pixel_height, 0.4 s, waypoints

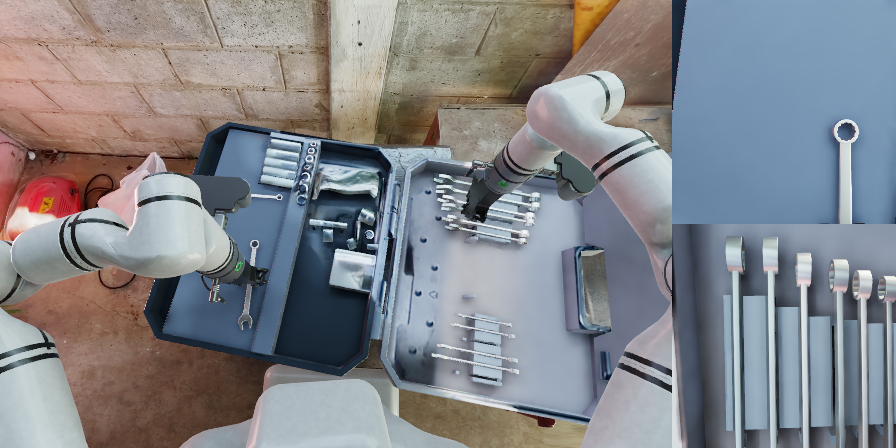R 263 660 260, -4 100 1, -18 0 -98, 4. L -151 648 117, -1 100 0, 100 1 -5, 19. Camera 705, 1 94 33, 100 -1 0

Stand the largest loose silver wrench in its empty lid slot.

R466212037500500500496 L248282051500500500499
